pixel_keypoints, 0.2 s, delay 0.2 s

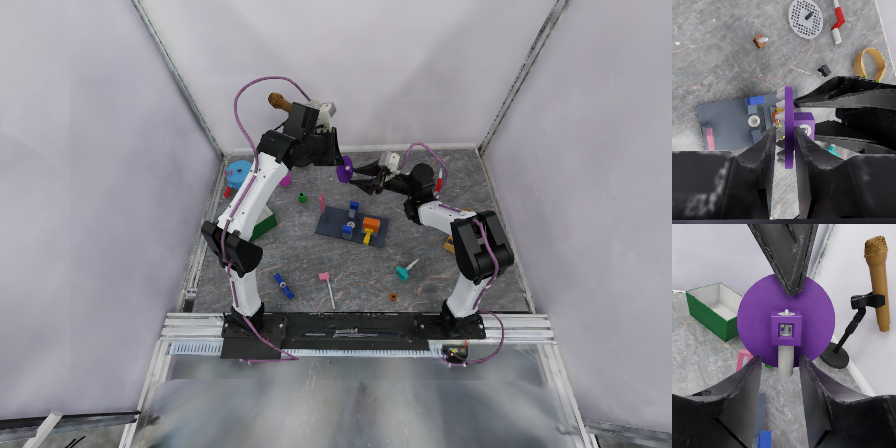R 56 -146 883, -96 -28 3, 28 -93 22, 34. L 7 -186 846, 57 -18 80, 82 13 -55, 14. Camera 971, -5 -50 -87

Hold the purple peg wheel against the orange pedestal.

R556444501516438504521418502 L477405499506405503500405494
